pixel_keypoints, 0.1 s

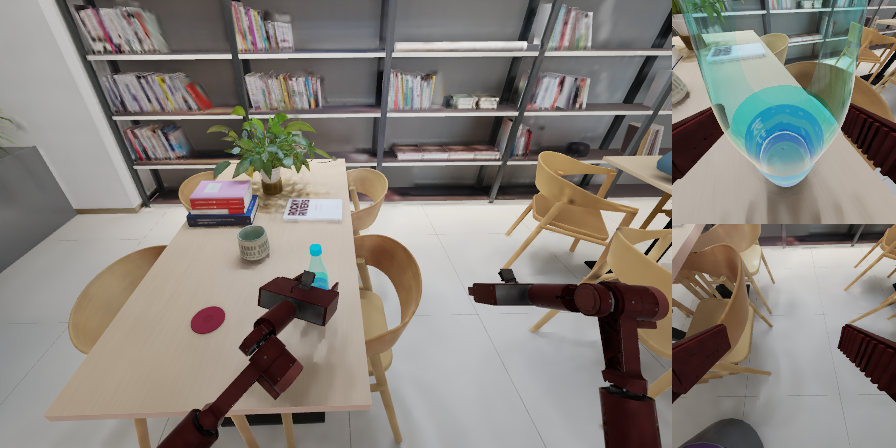R 398 173 747, -1 18 98, 100 0 1, 92. L -47 155 769, 31 -14 94, 94 19 -28, 92. Base. Camera 672, 0 -82 -57

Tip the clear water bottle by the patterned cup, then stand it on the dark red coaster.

L464611503495590510471581495 B500500500
